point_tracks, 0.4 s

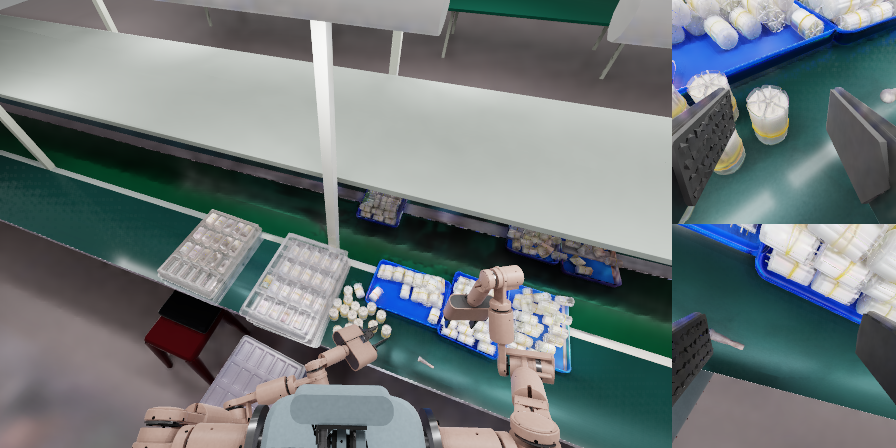R 452 369 1177, 4 64 77, 100 0 -5, 82. L 168 429 1241, 74 -7 67, 55 64 -54, 52. Camera 1343, -3 -63 -77
0: (467.9, 309.9, 1.085)
1: (444.8, 324.0, 1.180)
2: (473.0, 324.3, 1.175)
10: (357.8, 344.6, 1.161)
11: (385.1, 342.4, 1.222)
12: (373.5, 327.1, 1.261)

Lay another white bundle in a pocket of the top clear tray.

0: (467.9, 309.9, 1.085)
1: (444.8, 323.9, 1.180)
2: (472.9, 324.2, 1.175)
10: (358.9, 345.3, 1.182)
11: (385.7, 343.0, 1.243)
12: (374.2, 328.0, 1.282)
